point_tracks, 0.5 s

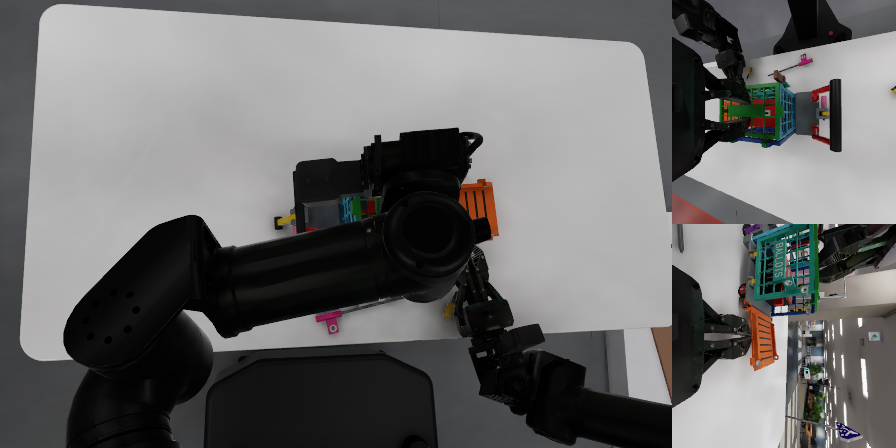R 222 31 864, -20 -92 32, 97 -14 20, 0. L 100 -27 716, 9 14 99, -6 -99 15, 24. Camera 843, 18 -16 -97
0: (479.6, 306.8, 0.825)
1: (454.6, 241.9, 0.862)
2: (464.8, 240.3, 0.866)
10: (408.3, 188.5, 0.597)
11: (402.3, 191.2, 0.719)
12: (404.8, 220.2, 0.713)

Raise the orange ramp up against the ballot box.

0: (511.9, 291.9, 0.813)
1: (469.5, 233.1, 0.833)
2: (478.8, 228.1, 0.838)
10: (408.5, 188.5, 0.597)
11: (403.0, 199.1, 0.717)
12: (404.2, 212.3, 0.714)
